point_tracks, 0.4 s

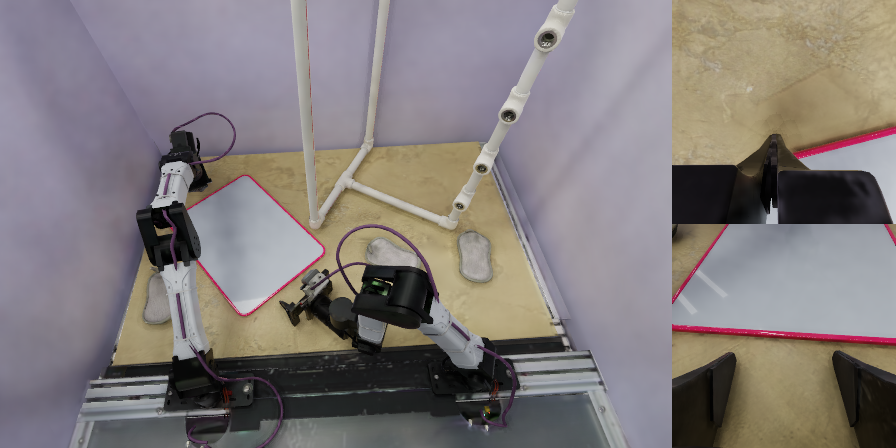R -110 178 964, -76 -49 43, 65 -62 44, 89. L -435 -118 1152, -26 1 97, 90 -37 24, 0. Camera 915, -2 -56 -83
0: (328.4, 317.5, 0.912)
1: (280.4, 305.0, 0.940)
2: (308.8, 276.6, 0.988)
10: (195.7, 182.4, 1.036)
11: (203.2, 186.0, 1.155)
12: (197.0, 188.1, 1.150)

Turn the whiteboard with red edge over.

0: (330.3, 318.9, 0.919)
1: (283.1, 307.2, 0.953)
2: (311.4, 279.0, 0.999)
10: (199.0, 176.2, 1.036)
11: (205.9, 177.0, 1.154)
12: (199.8, 179.2, 1.149)
